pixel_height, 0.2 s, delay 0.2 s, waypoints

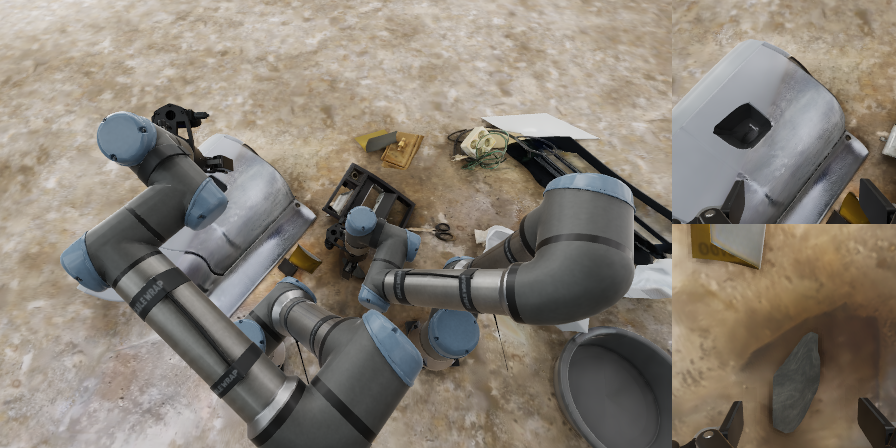R 59 1005 383, 0 100 0, 47 0 89, 88. L -309 609 470, -3 87 48, 100 -1 7, 88. Camera 1047, 0 88 47, 100 0 0

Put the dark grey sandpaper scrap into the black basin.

R354266028500500500483
